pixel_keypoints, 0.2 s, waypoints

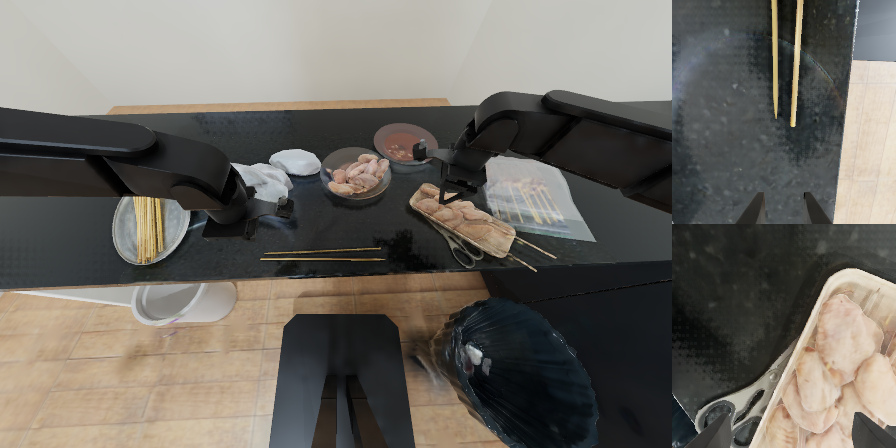R 256 -76 443, 0 53 85, 33 -80 50, 55. L -177 22 392, 0 51 86, 4 86 -51, 17. Base. Camera 478, 0 -50 -87

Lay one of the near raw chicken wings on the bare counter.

R622383525593468514595432522 L365462472398531474403503483 B500500500
